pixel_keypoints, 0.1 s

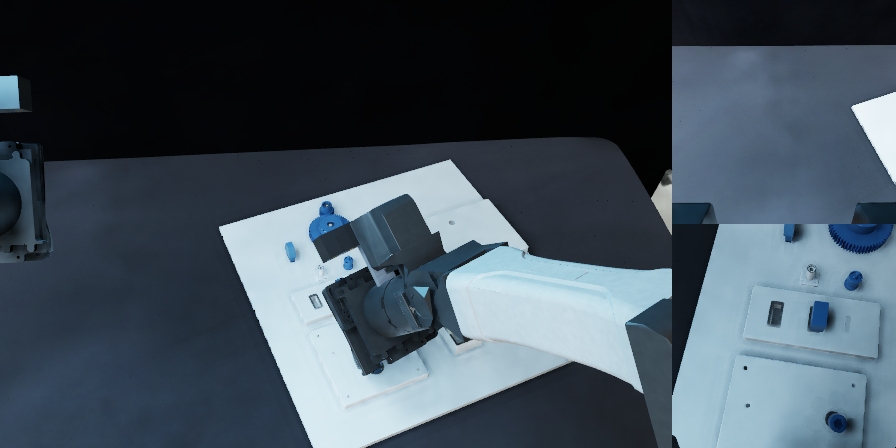R 47 151 779, -31 25 92, 84 -38 38, 43. L -290 21 646, -5 -6 100, 100 -5 5, 23. Camera 709, 1 -69 -72

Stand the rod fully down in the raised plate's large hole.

R584679498516712497563671499 L143555500220531500179535500
